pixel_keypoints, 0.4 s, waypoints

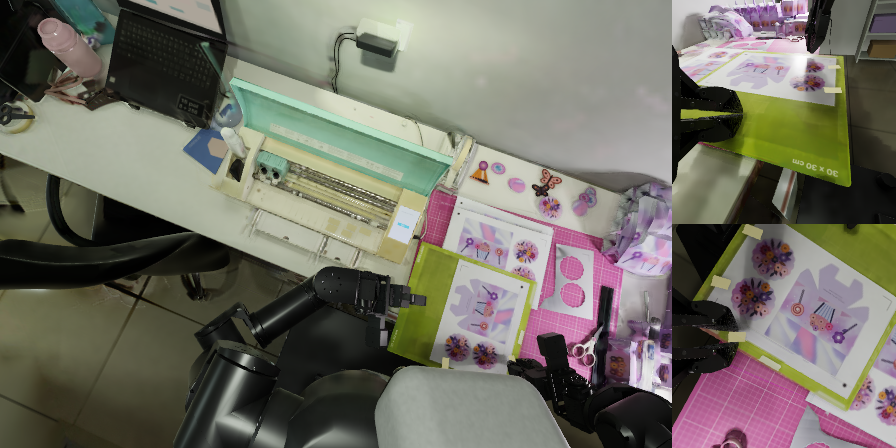R 484 375 964, -3 5 100, 98 -19 4, 15. L 246 220 1011, 71 26 66, -69 7 72, 0. Camera 1051, 0 -24 -97

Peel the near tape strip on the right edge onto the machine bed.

R700714451667692457677687458 L560608503582615503588616504
